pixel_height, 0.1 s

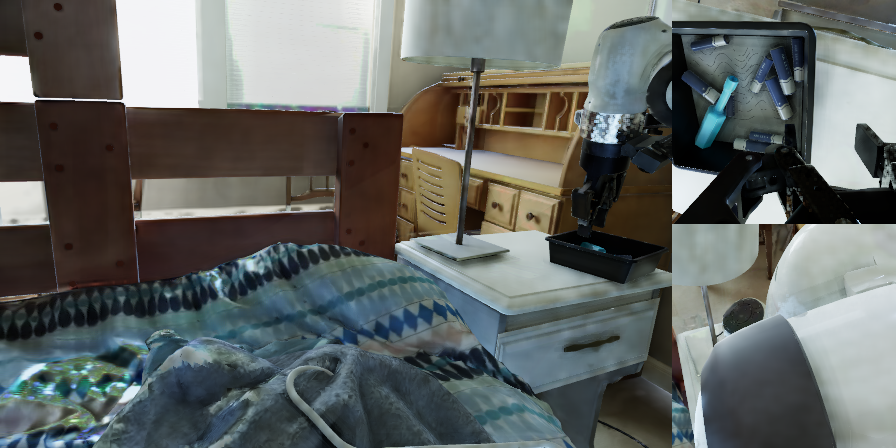R 474 202 814, 13 97 23, -78 24 -58, 47. Camera 374, 1 26 97, 100 -4 0

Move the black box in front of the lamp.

R591224174501498500501
